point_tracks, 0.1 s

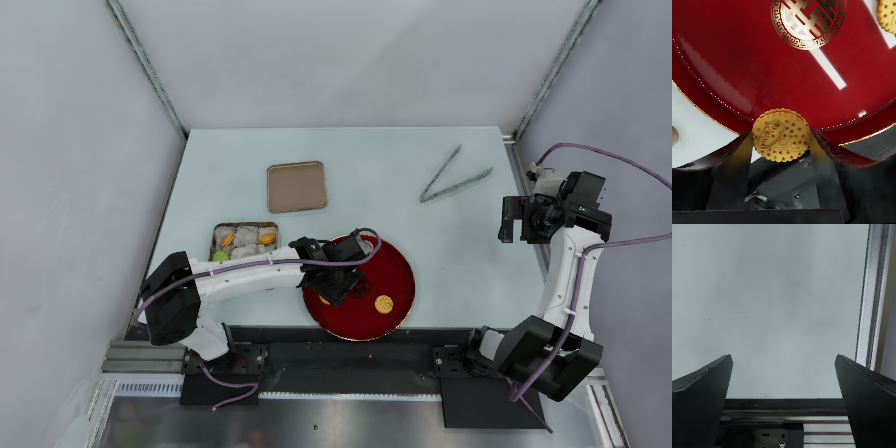R 430 22 855, 2 -7 100, 100 0 -2, 85. L -14 167 907, 20 25 95, 77 56 -31, 47. Camera 959, -2 -51 -86
0: (549.6, 239.2, 0.736)
1: (498.1, 233.7, 0.857)
2: (543.8, 233.6, 0.854)
10: (318.4, 287.5, 0.793)
11: (340.7, 300.4, 0.896)
12: (320.0, 283.5, 0.917)

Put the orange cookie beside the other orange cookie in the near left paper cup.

0: (549.5, 239.3, 0.736)
1: (498.0, 233.8, 0.857)
2: (543.6, 233.8, 0.854)
10: (298.7, 281.6, 0.791)
11: (319.7, 290.9, 0.901)
12: (301.8, 278.1, 0.914)
